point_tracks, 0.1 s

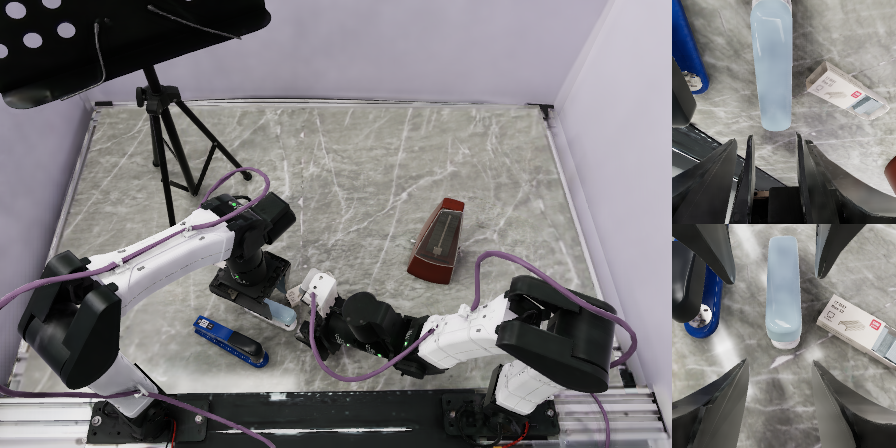R -56 181 941, -82 -14 55, 45 -75 49, 50. L -116 138 923, -2 52 85, 44 -76 48, 52. Camera 952, 2 -53 -85
0: (361.2, 340.1, 0.875)
1: (296.2, 339.4, 0.924)
2: (314.4, 307.3, 0.958)
10: (264.7, 270.8, 0.821)
11: (281.0, 284.2, 0.940)
12: (261.0, 317.5, 0.906)

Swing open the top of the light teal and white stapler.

0: (353.4, 338.3, 0.888)
1: (289.6, 337.5, 0.936)
2: (307.7, 305.9, 0.970)
10: (266.2, 275.3, 0.835)
11: (284.4, 285.8, 0.954)
12: (266.9, 316.6, 0.926)
